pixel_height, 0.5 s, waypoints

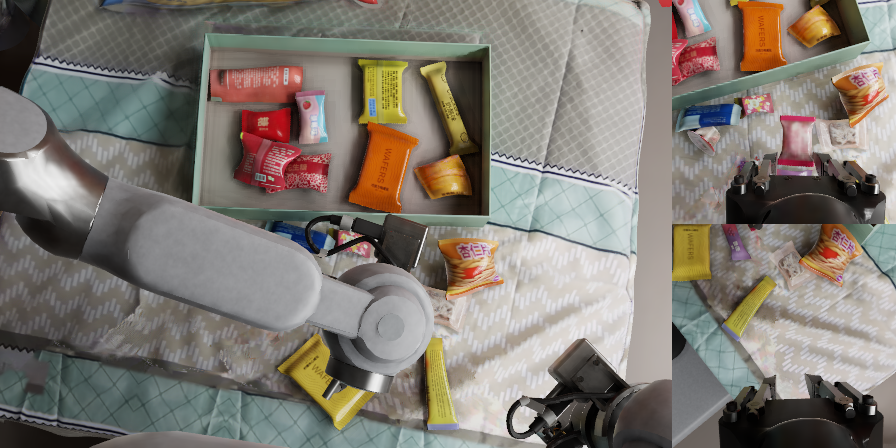R 232 1076 43, -13 99 12, 70 0 71, 31. L 50 1108 166, 6 98 20, 95 1 -31, 39. Camera 1170, 0 97 23, 100 0 0

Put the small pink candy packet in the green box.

R519406094500501499541 L352247080499502500497
